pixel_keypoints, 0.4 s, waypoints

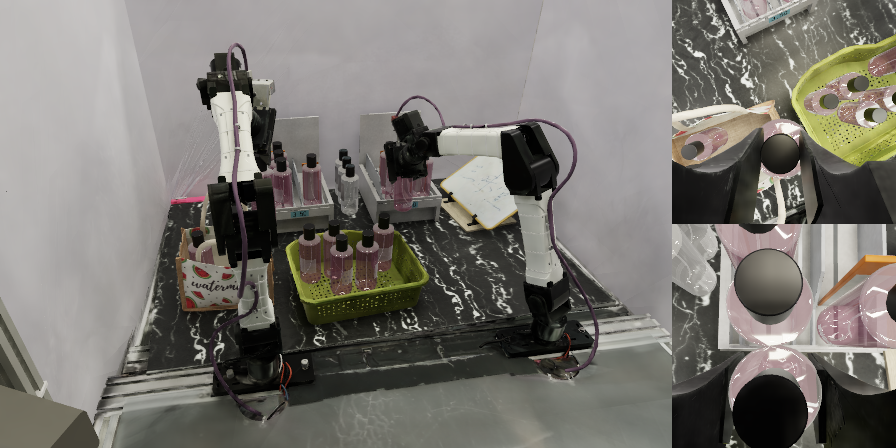R 187 -134 1329, -11 6 99, 98 -14 11, 51. L -162 -147 1019, 20 17 96, 97 10 -22, 27. Camera 776, 0 -84 -54

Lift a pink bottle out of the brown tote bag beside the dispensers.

R574406525556413524566412521 L425371544446390545438389538
